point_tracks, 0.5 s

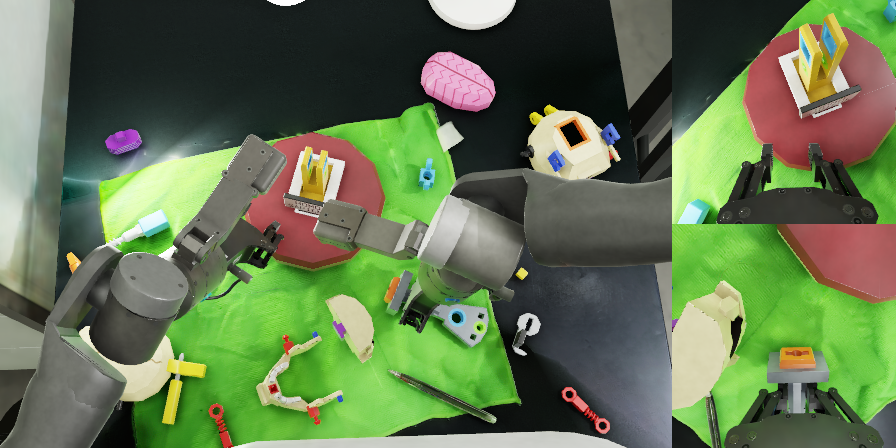R 91 87 892, -9 27 96, 39 -88 28, 16. L -90 -5 884, 29 -29 91, 82 57 -8, 34. Camera 891, 0 -31 -95
0: (438.0, 279.3, 0.776)
1: (409.6, 314.1, 0.887)
2: (421.0, 285.9, 0.897)
10: (211.2, 254.2, 0.774)
11: (276.4, 233.1, 0.882)
12: (237.9, 206.1, 0.886)

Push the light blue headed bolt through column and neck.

0: (438.1, 279.3, 0.776)
1: (412.3, 307.9, 0.889)
2: (418.6, 292.2, 0.894)
10: (187.1, 223.2, 0.769)
11: (248.3, 226.9, 0.882)
12: (215.4, 195.3, 0.888)
